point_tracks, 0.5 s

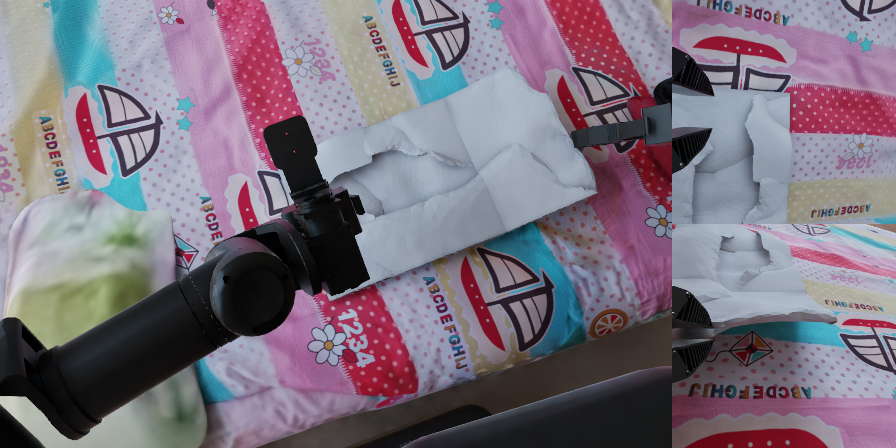R 388 -135 937, -76 7 65, 64 -10 76, 10. L -27 -25 811, -9 -18 98, 94 -35 2, 27. Camera 929, 0 -31 -95
0: (666.6, 125.3, 0.859)
1: (578.4, 138.7, 0.926)
2: (584.4, 138.8, 0.948)
10: (321.3, 221.0, 0.694)
11: (332.1, 199.7, 0.812)
12: (299.7, 211.8, 0.811)

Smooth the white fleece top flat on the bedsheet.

0: (664.6, 130.4, 0.874)
1: (578.7, 143.0, 0.943)
2: (582.6, 143.1, 0.958)
10: (321.3, 221.0, 0.694)
11: (332.3, 199.4, 0.812)
12: (299.4, 211.7, 0.811)
